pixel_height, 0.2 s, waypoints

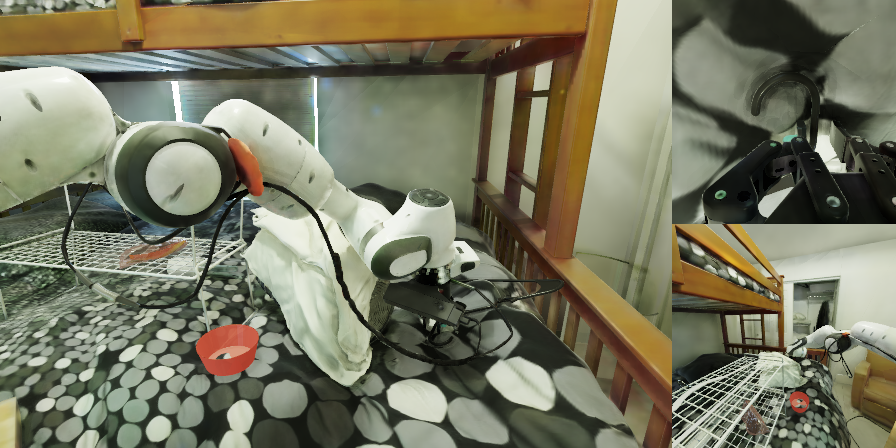R 212 472 752, 16 93 33, -83 -6 56, 28. Camera 501, 0 30 95, 100 1 0

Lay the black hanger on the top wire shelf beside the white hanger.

R433325029500500500497
